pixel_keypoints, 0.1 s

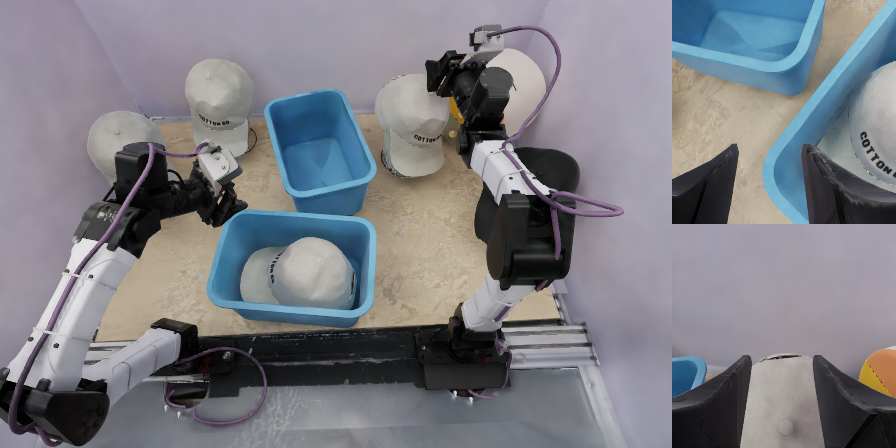R 229 -354 819, -24 -90 36, 96 -17 23, 46. L -194 -58 738, 68 -26 68, 55 81 -23, 46. Camera 893, -1 -50 -87

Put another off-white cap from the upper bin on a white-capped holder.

R623323500 L358486495425501483413454494
